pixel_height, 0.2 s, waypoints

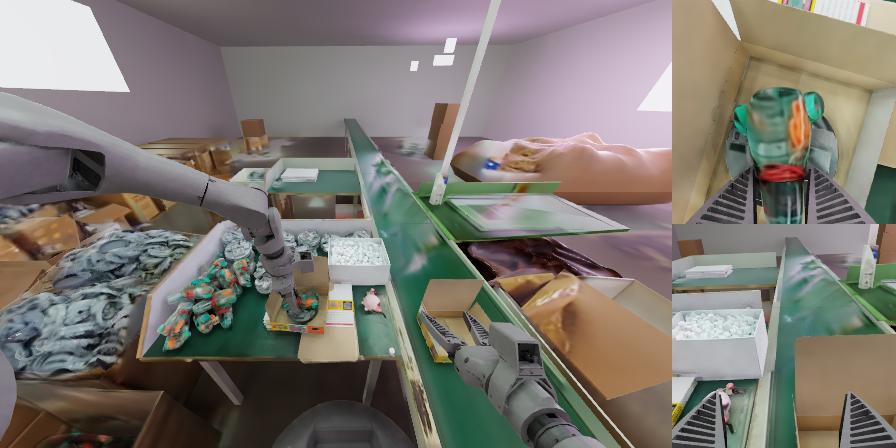R 276 465 287, -2 40 92, 100 4 0, 100. L -140 583 413, 11 99 6, 21 3 -98, 44. Base. Camera 653, 0 54 84, 100 0 0

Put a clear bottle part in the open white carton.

R440317184498494501459 L295302072500500500516 B500500500
